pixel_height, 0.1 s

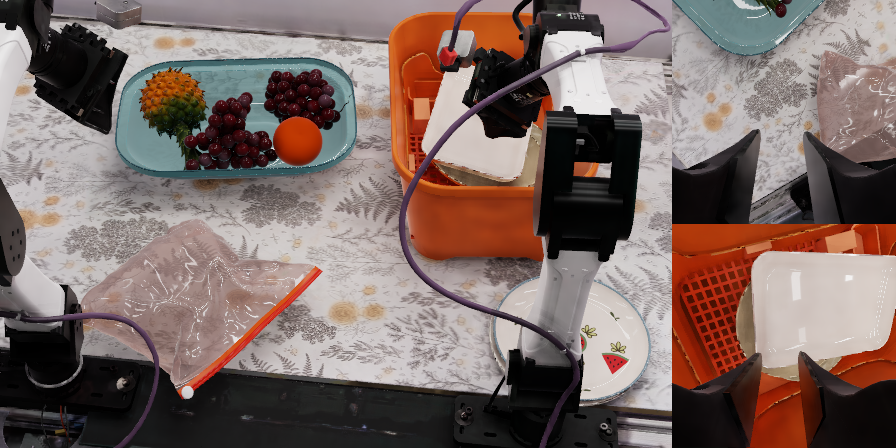R 210 958 1050, -51 76 41, 29 -30 91, 33. L -304 891 987, 38 81 44, 76 -1 -64, 35. Camera 1145, 0 74 67, 100 0 0

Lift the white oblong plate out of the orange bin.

R486127174499500500501 L098115254500500500499
